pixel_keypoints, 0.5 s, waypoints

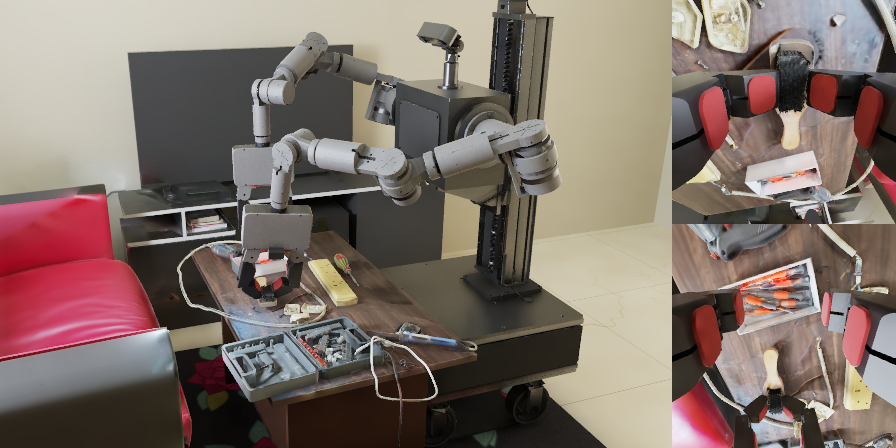R -214 39 2113, 1 94 35, 99 -6 16, 106. L -185 197 1918, -14 82 55, -98 -5 -18, 3. Camera 870, 0 -94 -34

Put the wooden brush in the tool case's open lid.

R429464500412521500450517500 L436510484430562485435563484
